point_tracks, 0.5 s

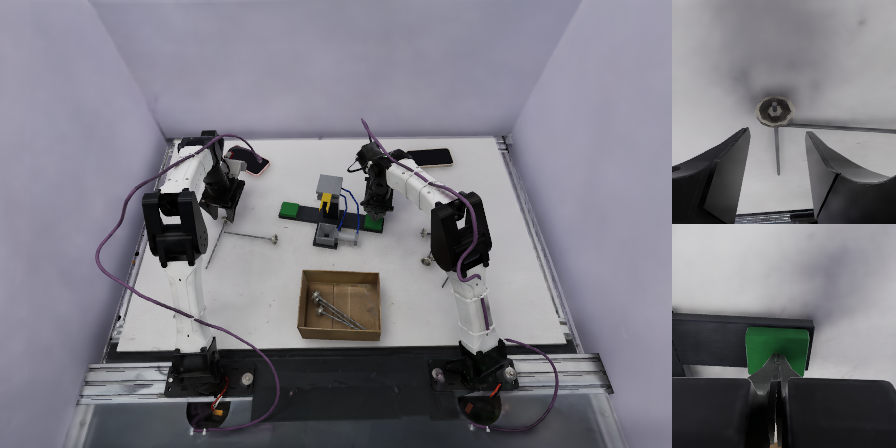R 112 -24 1059, 3 29 96, 99 13 -7, 0. L -321 -25 1060, 3 50 87, 97 18 -14, 49. Camera 926, 0 -53 -85
0: (378.6, 200.9, 0.945)
1: (371.6, 215.3, 1.060)
2: (378.6, 216.2, 1.059)
10: (210.3, 191.3, 0.956)
11: (235.1, 217.5, 1.055)
12: (212.6, 213.3, 1.065)

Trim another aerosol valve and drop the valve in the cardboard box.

0: (377.9, 203.0, 0.955)
1: (371.3, 217.4, 1.070)
2: (378.2, 218.3, 1.068)
10: (212.7, 196.3, 0.976)
11: (236.6, 220.9, 1.077)
12: (214.7, 216.4, 1.086)
